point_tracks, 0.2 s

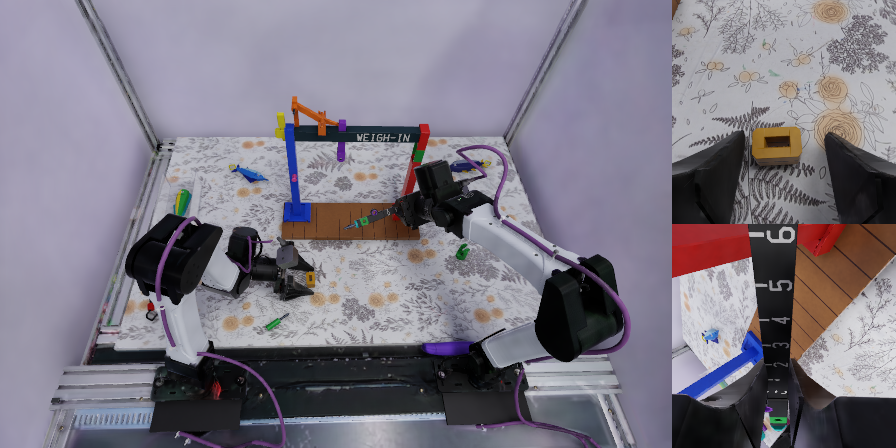R 155 -39 927, -11 -13 98, 34 93 16, 16. L -66 138 965, 96 10 24, 5 83 -55, 61. Camera 899, 2 -57 -82
0: (415.9, 212.9, 0.808)
1: (397.8, 200.8, 0.924)
2: (402.5, 214.7, 0.930)
10: (261.4, 275.8, 0.936)
11: (309.9, 294.1, 0.943)
12: (309.5, 264.7, 0.988)

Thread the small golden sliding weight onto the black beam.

0: (416.0, 212.9, 0.809)
1: (398.9, 203.9, 0.925)
2: (401.5, 211.7, 0.928)
10: (264.5, 276.7, 0.941)
11: (313.2, 293.5, 0.953)
12: (311.1, 264.5, 0.999)
